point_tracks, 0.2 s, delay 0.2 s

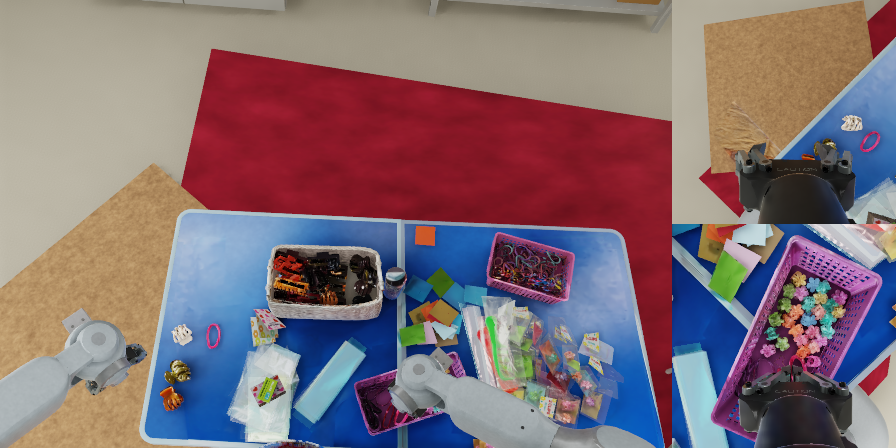R 153 420 1370, -2 45 89, 68 66 -32, 4. L -451 314 1247, -18 37 91, 73 -57 37, 80. Camera 1434, 2 -44 -90
0: (408.7, 396.2, 1.262)
1: (398.4, 402.0, 1.374)
2: (405.8, 409.8, 1.366)
10: (112.2, 365.1, 1.137)
11: (141.8, 358.1, 1.265)
12: (100.6, 389.5, 1.228)

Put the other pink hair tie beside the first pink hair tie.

0: (409.0, 390.1, 1.221)
1: (398.8, 396.9, 1.332)
2: (405.2, 403.6, 1.326)
10: (112.2, 365.1, 1.137)
11: (141.9, 358.1, 1.265)
12: (100.5, 389.6, 1.228)
